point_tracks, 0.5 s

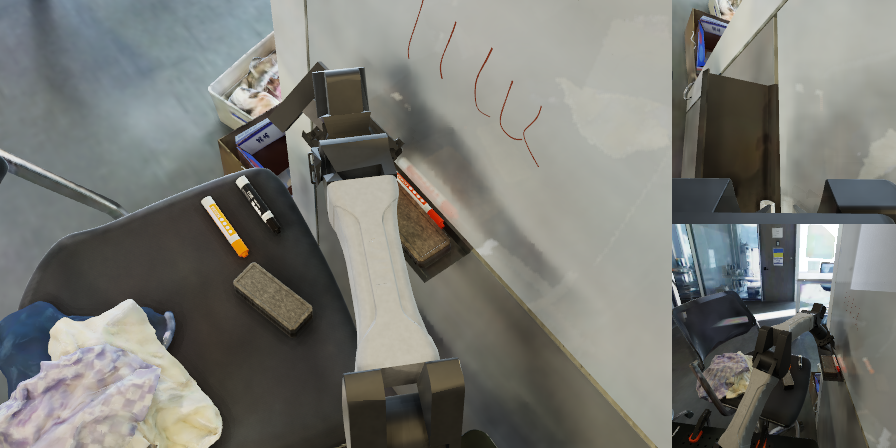R 68 -94 820, 15 -28 95, 68 -67 -30, 18. Camera 829, 0 -49 -87
0: (378.2, 173.7, 0.706)
1: (375.3, 166.6, 0.825)
2: (394.6, 147.1, 0.814)

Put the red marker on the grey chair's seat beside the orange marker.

0: (379.7, 183.1, 0.734)
1: (377.7, 180.2, 0.855)
2: (396.2, 160.8, 0.845)
